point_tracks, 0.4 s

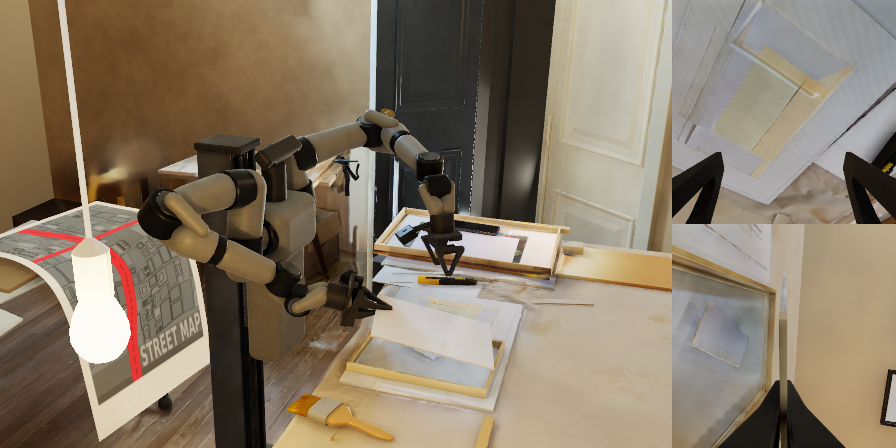R 109 181 1639, 97 23 4, 23 -90 -36, 3. L 254 100 1824, 6 95 31, -22 -29 93, 75. Base. Camera 834, 0 -94 -34
0: (332.2, 295.8, 1.634)
1: (385.4, 313.2, 1.643)
2: (388.1, 303.9, 1.635)
10: (441.8, 217.9, 1.787)
11: (436.1, 259.3, 1.869)
12: (449.9, 272.8, 1.780)
base: (0.000, 0.000, 0.000)

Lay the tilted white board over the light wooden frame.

0: (331.3, 301.0, 1.638)
1: (382.6, 323.0, 1.651)
2: (387.7, 308.1, 1.637)
10: (448.3, 209.7, 1.840)
11: (435.3, 250.4, 1.920)
12: (460.7, 262.7, 1.835)
